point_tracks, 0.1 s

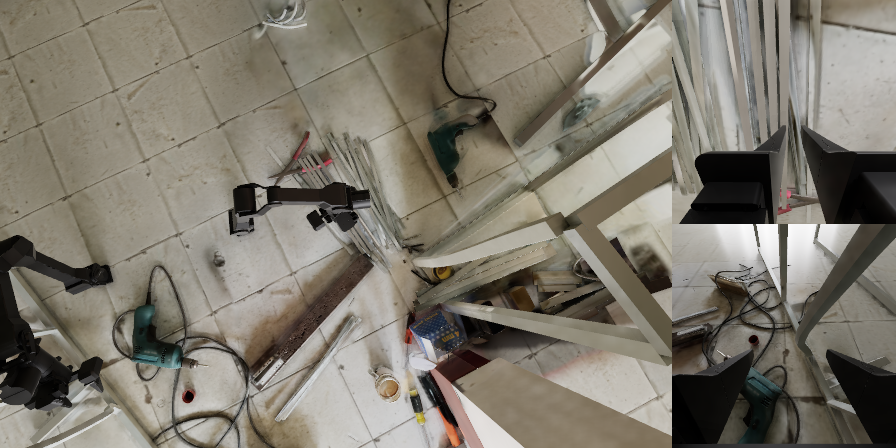R -671 459 1014, 33 76 56, -90 42 -5, 86. L -8 -41 1310, -4 14 99, -83 55 -11, 17. Camera 1347, 0 -15 -99
0: (50.5, 371.7, 0.947)
1: (102.7, 387.3, 1.017)
2: (65.4, 405.0, 1.011)
10: (334.9, 205.5, 1.191)
11: (329.3, 215.1, 1.308)
12: (338.1, 209.3, 1.312)

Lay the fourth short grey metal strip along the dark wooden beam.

10: (335.0, 206.1, 1.200)
11: (329.2, 215.6, 1.316)
12: (338.2, 209.6, 1.321)
